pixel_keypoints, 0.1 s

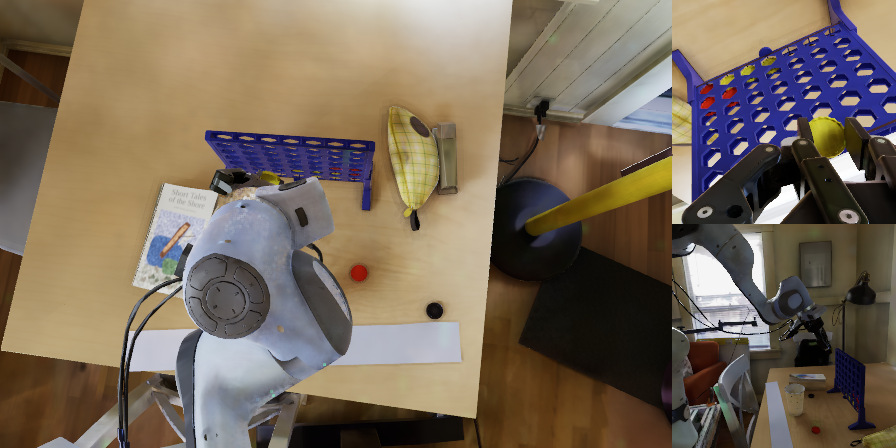R -97 -58 717, -3 -34 94, -90 -40 -18, 30. Camera 968, 0 -16 -99

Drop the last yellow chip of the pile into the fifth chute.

R411450494434405483420399492
